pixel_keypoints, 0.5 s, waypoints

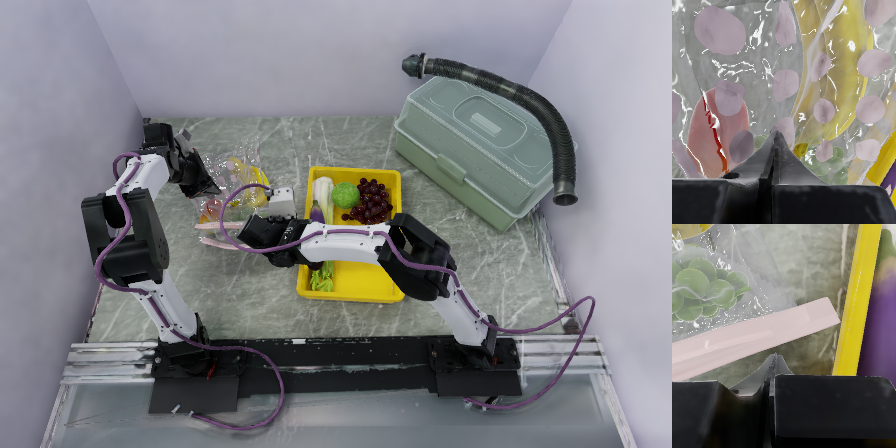R -123 26 1013, -9 -36 93, 99 -13 4, 0. L -305 -89 1038, 28 -1 96, 83 -49 -24, 0. Camera 942, 1 -51 -86

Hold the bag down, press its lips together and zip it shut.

R467542482466521490474521489 L352437512381436512375442512
